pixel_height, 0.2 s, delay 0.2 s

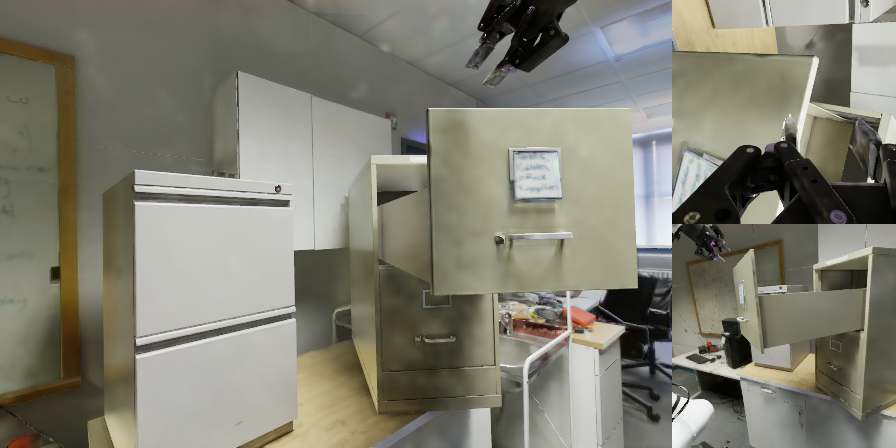R 232 -236 495, -41 56 72, -25 -83 51, 44. Camera 555, 0 -2 100, 100 3 0

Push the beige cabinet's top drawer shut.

R494106728504509489456
